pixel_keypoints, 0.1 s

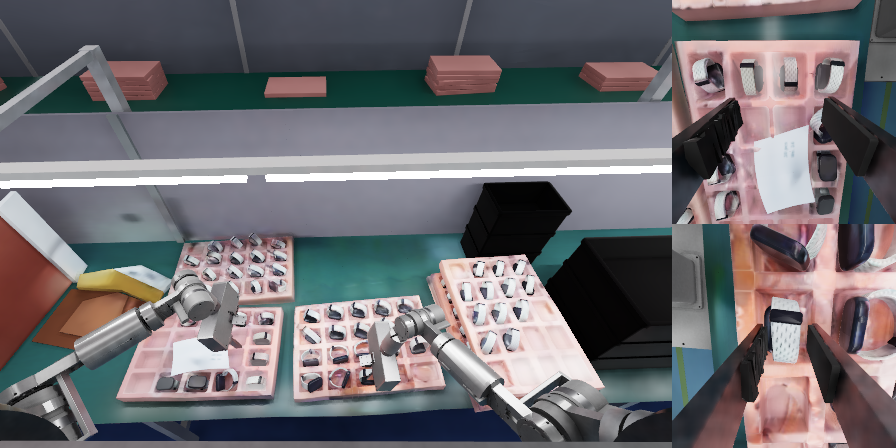R 106 456 991, -21 68 70, -9 -73 68, 29. L -291 334 965, 21 67 71, 1 73 -68, 59. Base. Camera 1116, 0 -69 -73

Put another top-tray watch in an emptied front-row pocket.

R546695495535732492533704498 L386637500402686497407644503 B500500500
